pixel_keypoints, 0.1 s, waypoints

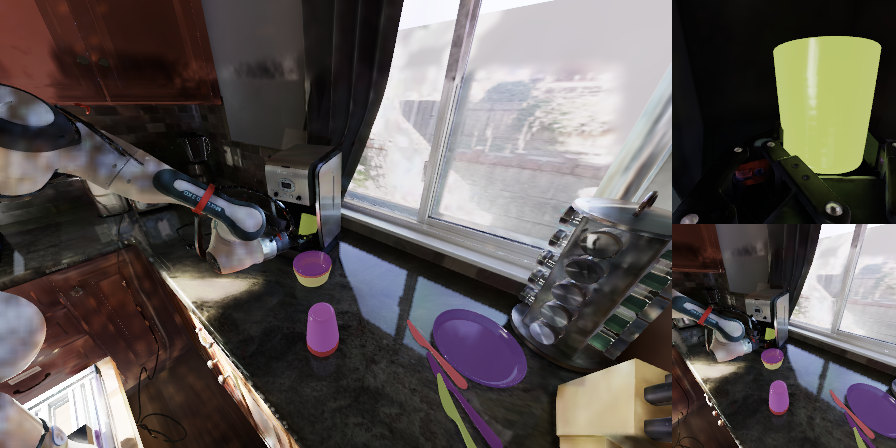R -108 33 859, 65 -21 73, 75 32 -58, 63. Camera 504, 0 -88 -48

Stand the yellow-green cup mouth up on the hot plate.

R447527506469511492477517518
